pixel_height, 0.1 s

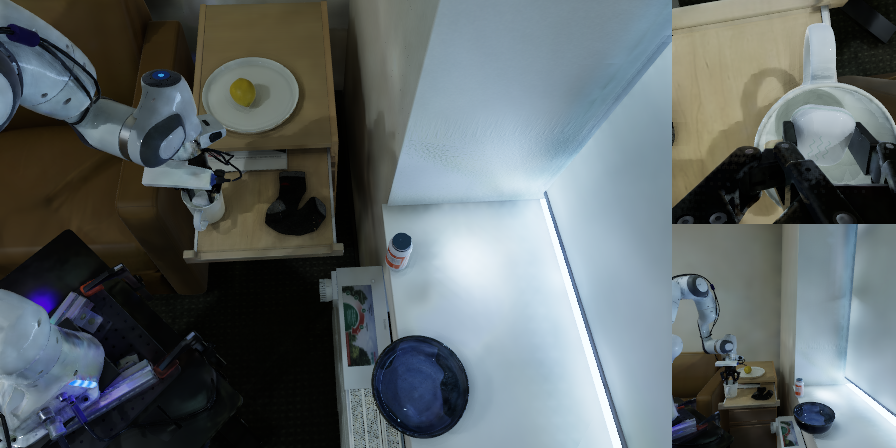R -311 1005 582, 0 99 -16, -99 1 12, 44. Camera 1052, 1 89 45, 100 -1 0

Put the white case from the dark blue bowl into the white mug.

R204197038502498501459
